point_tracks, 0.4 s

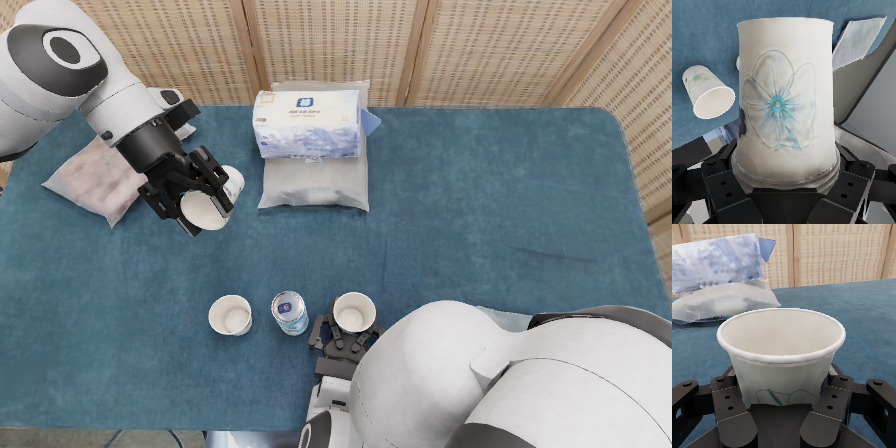R 33 158 820, 18 -79 59, 98 20 -4, 58. L -188 -7 652, 54 78 31, 79 -33 -52, 70. Camera 862, 1 -37 -93
0: (342.8, 371.7, 0.749)
1: (333.5, 304.3, 0.822)
2: (374.4, 312.9, 0.819)
10: (155.5, 152.2, 0.614)
11: (229.4, 208.9, 0.629)
12: (190.9, 229.3, 0.676)

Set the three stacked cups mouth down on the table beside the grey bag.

0: (341.9, 374.7, 0.756)
1: (326.4, 306.2, 0.830)
2: (381.0, 317.7, 0.824)
10: (140.7, 169.0, 0.629)
11: (216.9, 219.8, 0.665)
12: (186.0, 224.3, 0.724)
